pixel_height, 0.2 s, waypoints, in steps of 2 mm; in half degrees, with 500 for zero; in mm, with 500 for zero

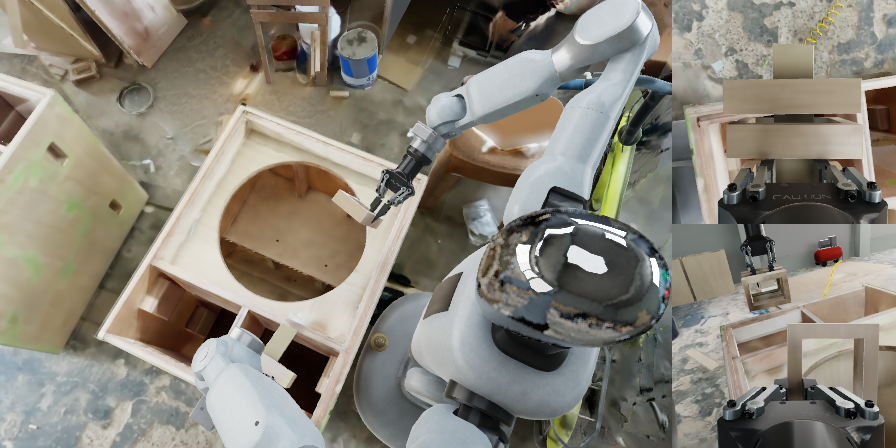R 85 994 398, -59 41 -69, -71 14 69, 15. L -162 990 37, 0 100 0, -85 0 53, 39. Camera 1875, 0 93 36, 100 0 0

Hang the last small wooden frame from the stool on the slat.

R367226440497498504485 L259378442500500500461
